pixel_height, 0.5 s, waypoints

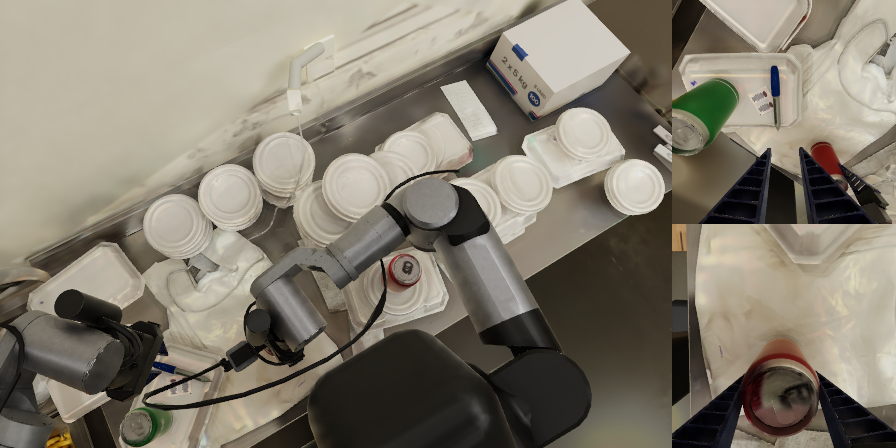R -124 954 77, -22 96 -16, -57 0 82, 66. L -315 832 31, 0 100 0, 27 0 96, 30. Camera 1059, 0 94 33, 100 0 0

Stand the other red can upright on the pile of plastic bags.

R276341107500500500526 L159363227500500500501
